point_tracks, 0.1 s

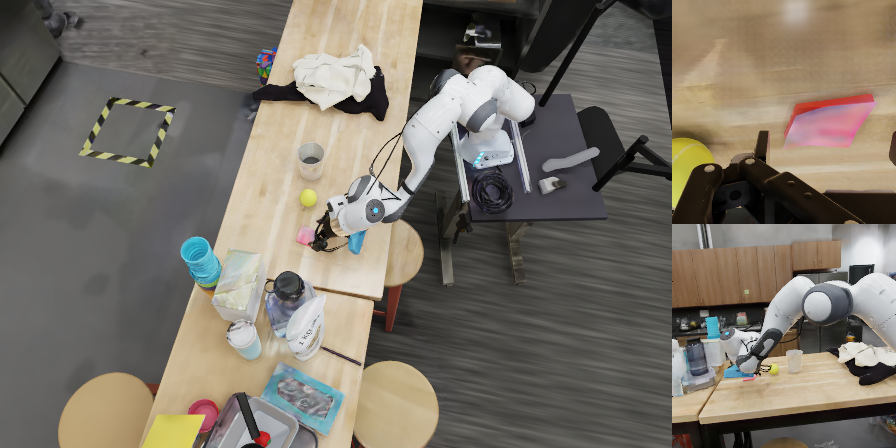R -75 33 1653, -55 21 81, -32 84 -43, 88. Camera 1527, 2 -45 -89
0: (333.3, 226.6, 1.556)
1: (319.5, 220.6, 1.676)
2: (309.0, 247.2, 1.630)

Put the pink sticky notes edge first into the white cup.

0: (329.8, 230.1, 1.567)
1: (317.2, 223.4, 1.688)
2: (305.5, 249.4, 1.642)
